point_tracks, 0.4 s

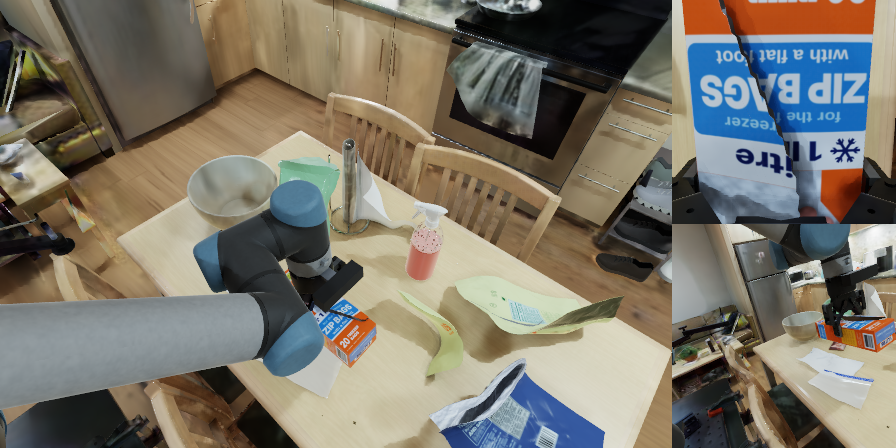R -31 165 774, 8 69 72, -69 56 -46, 74. Camera 917, 0 -66 -75
0: (312.3, 272.6, 0.687)
1: (336.8, 294.2, 0.795)
2: (302.3, 326.5, 0.752)

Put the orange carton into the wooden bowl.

0: (313.1, 227.2, 0.745)
1: (329.3, 258.2, 0.845)
2: (314.2, 276.2, 0.817)
